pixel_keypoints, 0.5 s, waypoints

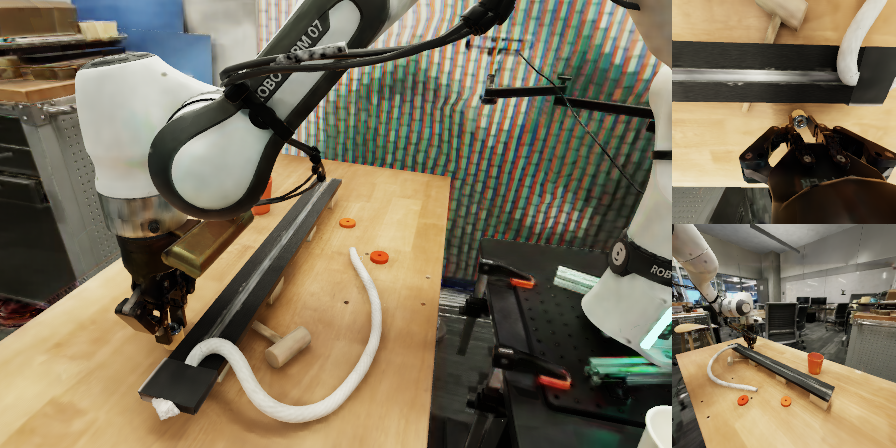R -230 144 533, -5 87 48, -23 46 -86, 27. Camera 429, 4 -88 -48

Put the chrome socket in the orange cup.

R377392764387486713382493764
